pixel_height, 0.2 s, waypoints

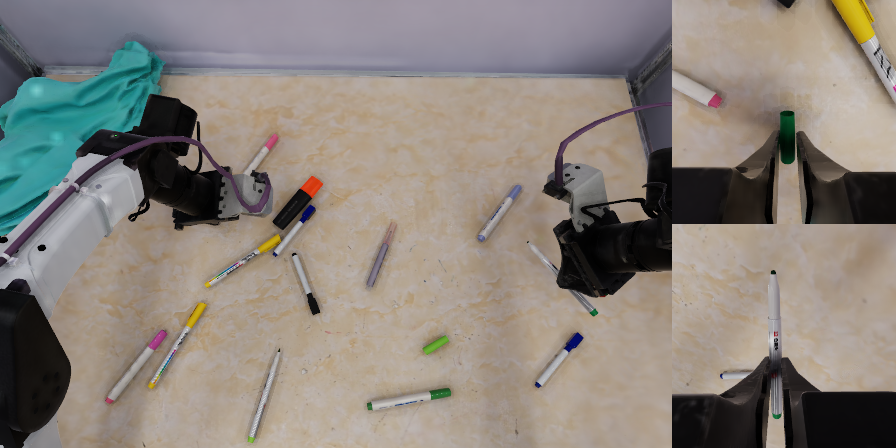R 314 642 170, -32 92 23, 80 14 59, 9. L -196 715 290, 40 91 8, -2 10 -99, 11. Camera 747, 0 93 36, 100 1 0

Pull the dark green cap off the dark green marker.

R566275105500500500491 L215233018487499499517
